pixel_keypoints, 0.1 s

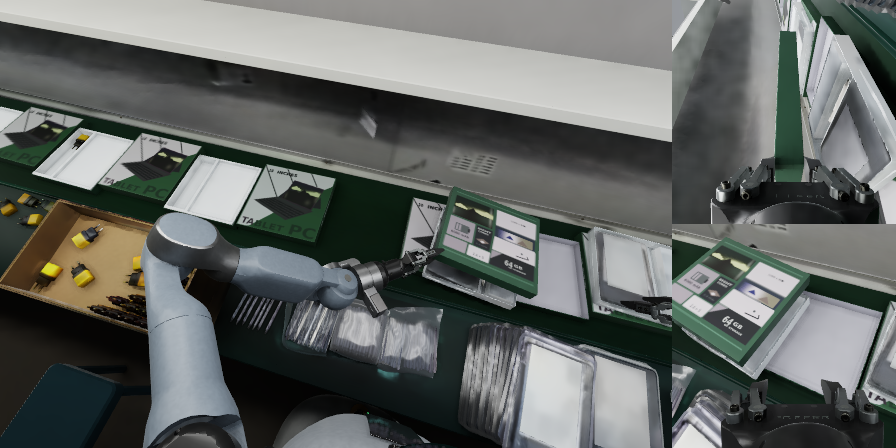R 629 162 659, -23 2 97, 97 -8 23, 59. L 271 78 836, 91 -26 32, -13 55 82, 30. Camera 932, 0 -52 -85

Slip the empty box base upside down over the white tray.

R869638501783619499814611502 L563565506599550499604540512
